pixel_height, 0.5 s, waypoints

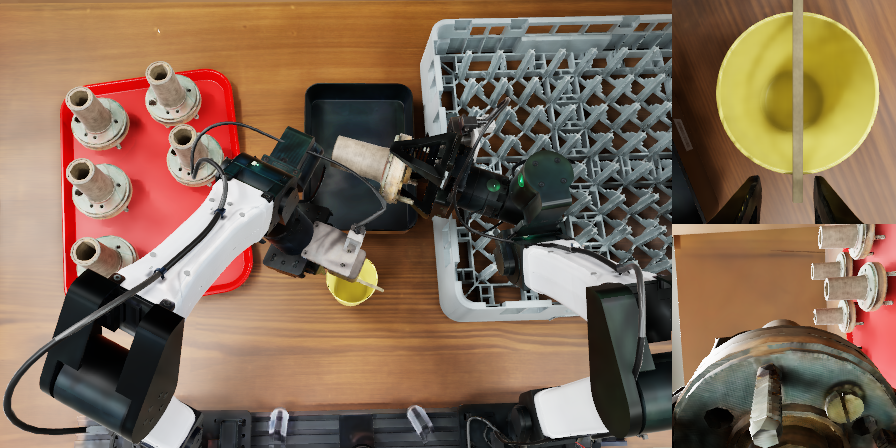R 83 695 301, -94 2 33, 1 100 -3, 93. L -18 815 199, 38 91 -17, -39 0 -92, 28. Camera 909, 0 95 30, 100 0 0

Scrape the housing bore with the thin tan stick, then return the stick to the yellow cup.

R397166213500500500459 L321264089499499501495
